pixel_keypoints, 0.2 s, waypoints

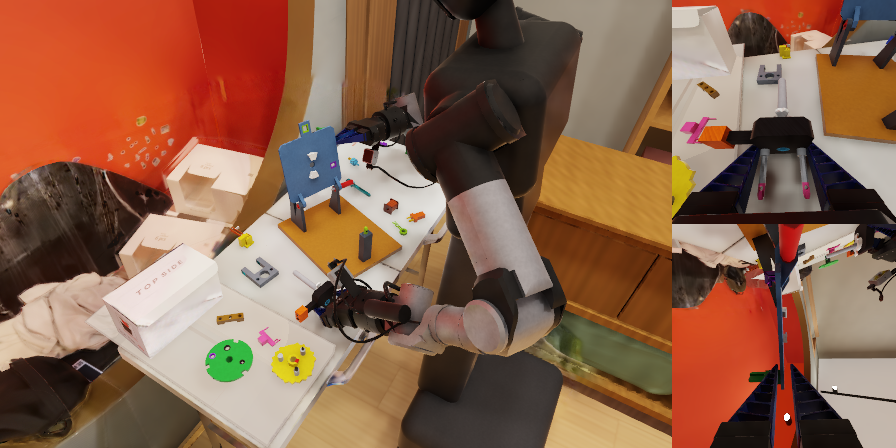R 3 -226 1300, -79 42 -45, 60 34 -72, 20. L -27 186 1136, -63 -4 78, 69 -49 53, 62. Camera 942, 0 -73 -68

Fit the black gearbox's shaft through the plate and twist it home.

R552352475511378498529392476 L522593486489566467483591499
